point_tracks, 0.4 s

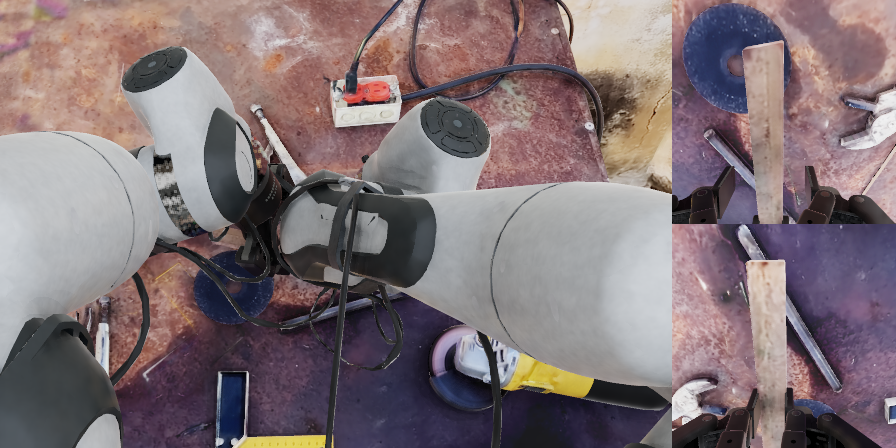R 0 44 968, -30 38 88, -23 86 -45, 23. L -63 32 978, 30 51 81, 23 -86 45, 62. Camera 968, 0 -46 -89
0: (367.0, 222.7, 0.863)
1: (339.8, 243.0, 0.978)
2: (332.0, 272.4, 0.959)
10: (252.3, 199.3, 0.882)
11: (296.2, 221.1, 0.997)
12: (280.0, 275.9, 0.960)

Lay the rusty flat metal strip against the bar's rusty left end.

0: (367.0, 222.7, 0.864)
1: (337.7, 251.0, 0.973)
2: (334.1, 264.5, 0.964)
10: (252.3, 199.2, 0.882)
11: (292.2, 234.5, 0.988)
12: (284.1, 261.8, 0.969)
